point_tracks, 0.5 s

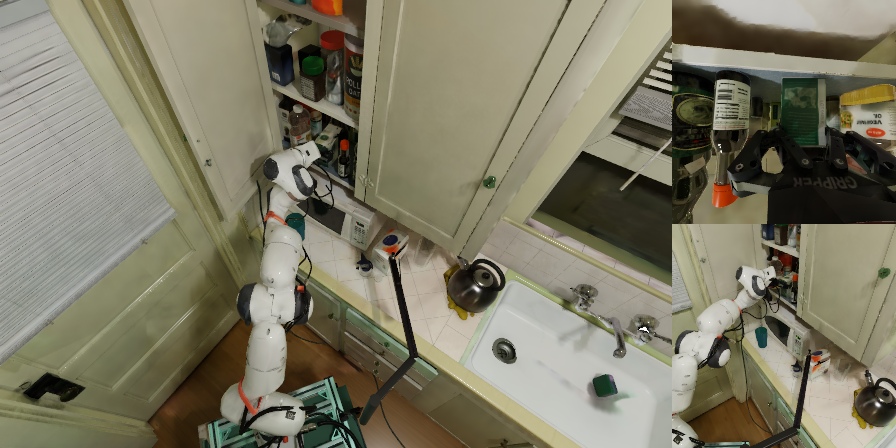R -46 -299 1364, 47 -37 80, -85 -42 30, 61. Camera 1372, 0 -58 -81
0: (308.4, 155.0, 1.268)
1: (333.2, 152.4, 1.351)
2: (316.1, 145.1, 1.376)

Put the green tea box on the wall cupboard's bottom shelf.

0: (308.2, 155.0, 1.267)
1: (335.9, 153.6, 1.347)
2: (312.9, 143.9, 1.380)
